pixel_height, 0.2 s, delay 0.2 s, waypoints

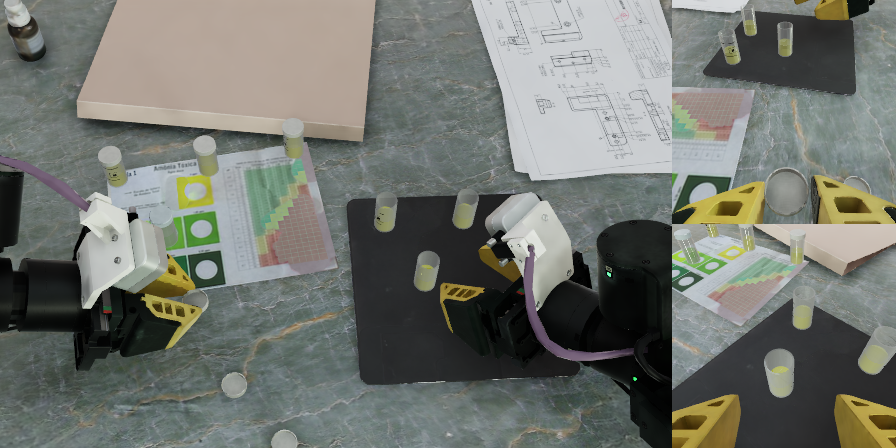R 126 648 373, -63 44 63, 71 0 71, 47. L -123 638 343, 87 44 22, 24 0 -97, 22. Camera 711, 1 83 55, 100 -1 0

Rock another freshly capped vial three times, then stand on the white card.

R446265047498501499501 L184299072500499500478
